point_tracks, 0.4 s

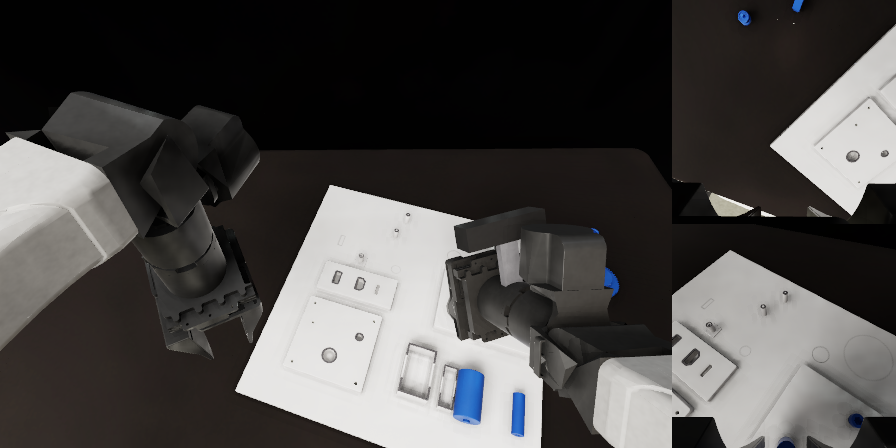R 176 115 545, -20 -14 97, 96 -23 17, 36. L -115 126 424, -2 56 83, 91 -34 25, 40. Camera 559, -1 -59 -80
0: (522.3, 345.7, 0.428)
1: (446.1, 313.3, 0.540)
2: (483.2, 302.3, 0.549)
10: (198.8, 296.8, 0.324)
11: (255.3, 331.3, 0.431)
12: (200.6, 354.5, 0.416)

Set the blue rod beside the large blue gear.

0: (519.7, 349.2, 0.431)
1: (446.0, 317.3, 0.544)
2: (482.9, 307.0, 0.553)
10: (198.8, 296.8, 0.324)
11: (255.6, 331.0, 0.431)
12: (200.4, 354.5, 0.416)
